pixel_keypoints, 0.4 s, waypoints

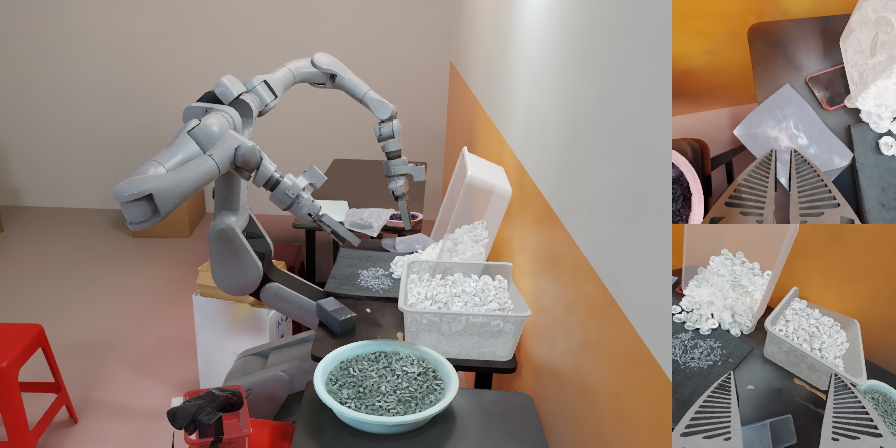R 33 45 1640, 76 61 20, 26 0 -97, 119. L 254 2 2203, 21 96 19, -29 25 -92, 18. Camera 819, 0 -94 -34

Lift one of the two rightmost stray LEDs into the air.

R506478554518500571546521591 L565452500570504497572499502
